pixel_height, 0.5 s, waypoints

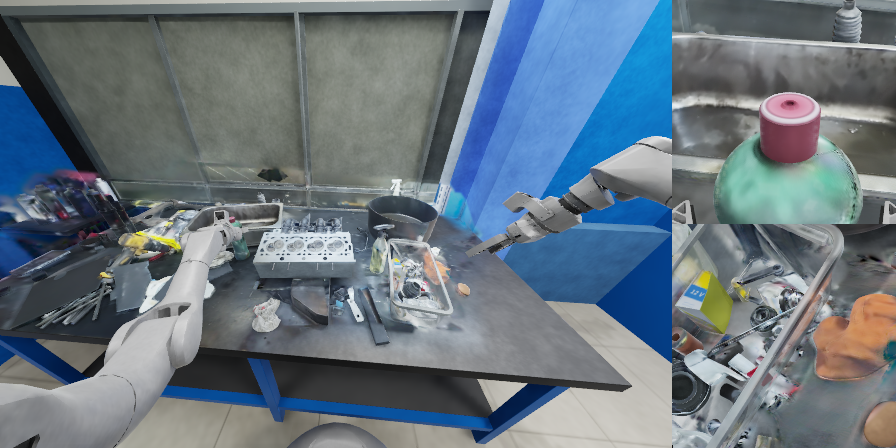R 505 398 508, -31 88 34, 91 18 37, 119. L -484 498 775, -28 45 85, 95 -1 32, 97. Base. Camera 665, 1 50 86, 100 -2 0

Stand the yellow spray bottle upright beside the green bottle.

R481252266 L233228193499500501503
